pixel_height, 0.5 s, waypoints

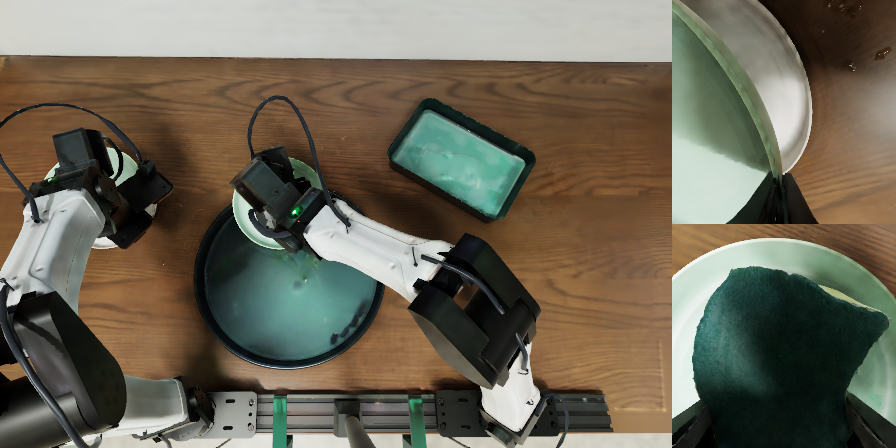R -89 706 309, -19 81 56, 93 -3 36, 53. L -363 690 253, -27 94 20, 73 34 -60, 3. Camera 788, 2 94 34, 100 -2 0

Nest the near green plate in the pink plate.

R281202066499500497464 L132226072500502500497
